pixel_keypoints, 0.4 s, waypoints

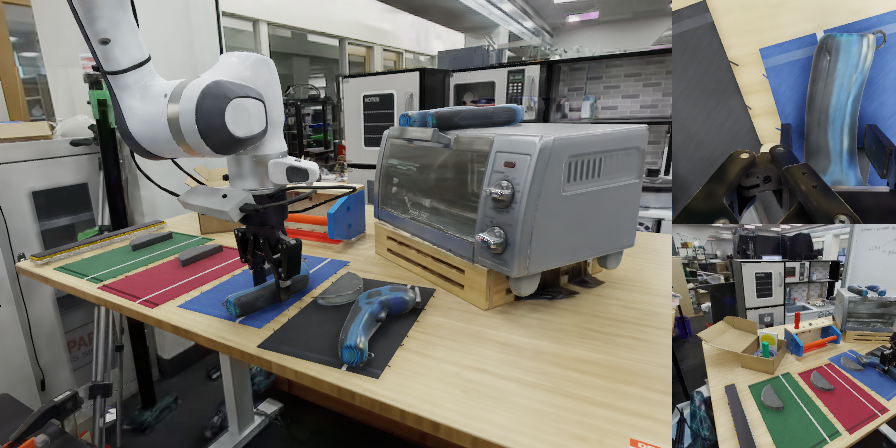R -102 104 675, 6 96 28, -71 -16 69, 52. Camera 305, -5 -96 -28

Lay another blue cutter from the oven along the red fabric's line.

R426432474447555476422541474
